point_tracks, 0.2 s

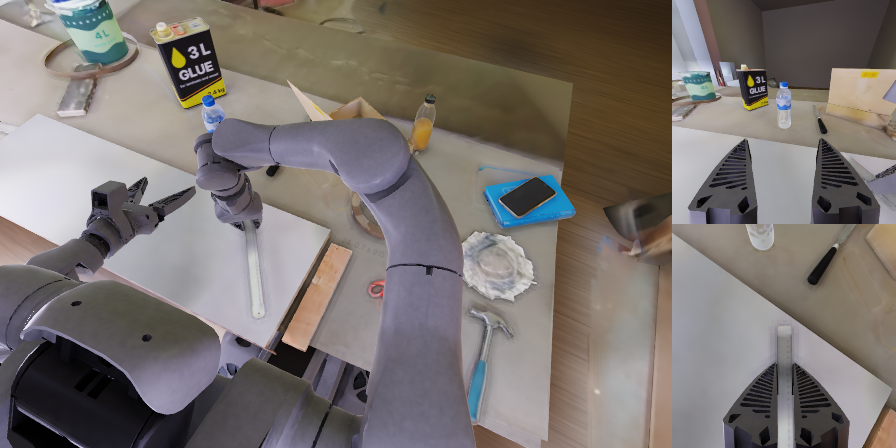R -227 3 938, -5 34 94, 98 -16 11, 26. L -417 -94 890, 21 -55 81, 97 19 -12, 119. Camera 836, 1 -56 -83
0: (240.3, 207.5, 0.825)
1: (240.5, 226.4, 0.935)
2: (258.2, 223.6, 0.941)
10: (136.9, 211.7, 0.793)
11: (194.3, 191.2, 0.882)
12: (143.1, 181.5, 0.899)

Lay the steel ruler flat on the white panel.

0: (240.7, 208.5, 0.830)
1: (242.3, 226.9, 0.941)
2: (257.2, 224.5, 0.945)
10: (137.0, 211.8, 0.794)
11: (194.4, 191.3, 0.882)
12: (143.2, 181.6, 0.899)
